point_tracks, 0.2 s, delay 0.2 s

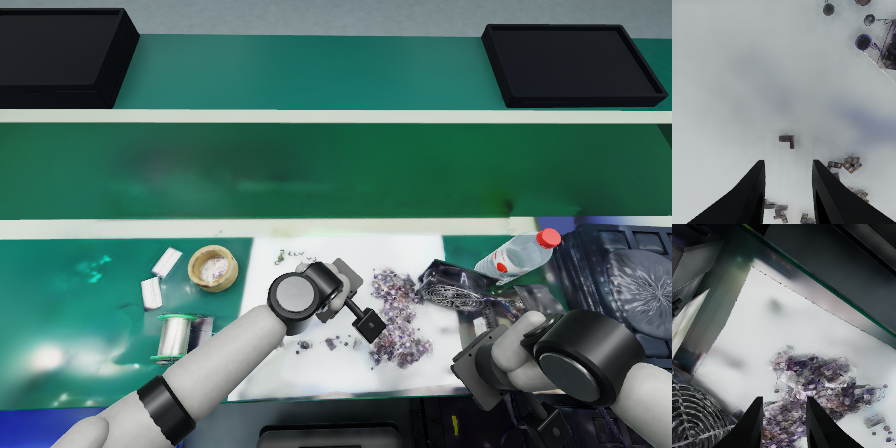R 214 229 498, -2 43 90, -82 51 -26, 22. L -10 151 619, -3 43 90, -70 64 -33, 24. Camera 666, 2 -43 -90
0: (507.6, 364.5, 0.390)
1: (477.7, 357.9, 0.504)
2: (459.3, 374.1, 0.493)
10: (332.0, 284.3, 0.510)
11: (323.2, 307.4, 0.611)
12: (338.7, 291.6, 0.626)

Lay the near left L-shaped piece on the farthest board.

0: (507.6, 364.6, 0.390)
1: (477.9, 357.6, 0.504)
2: (459.1, 374.3, 0.493)
10: (331.4, 284.3, 0.519)
11: (323.0, 306.9, 0.620)
12: (338.4, 291.2, 0.634)
